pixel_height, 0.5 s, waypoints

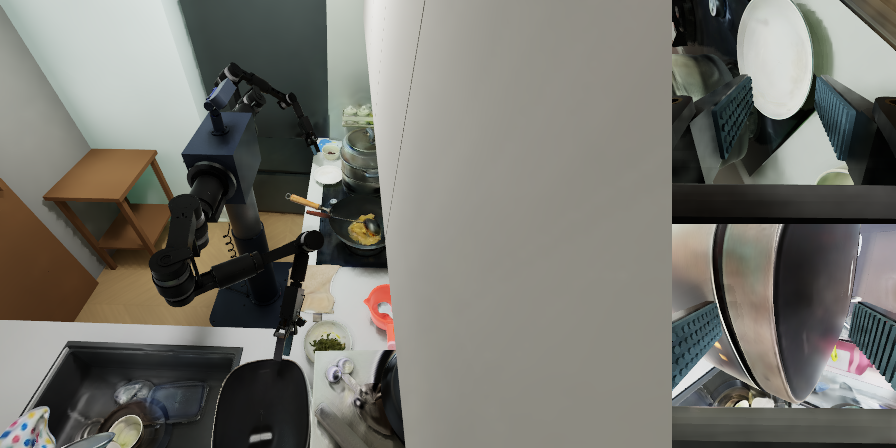R -159 946 376, -17 50 -85, -10 -86 -49, 82. L -118 1072 1652, 40 68 -61, -39 73 56, 44. Camera 1159, 0 72 70, 100 0 0

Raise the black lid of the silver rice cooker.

R280365198500497500502 L316152087501501499501
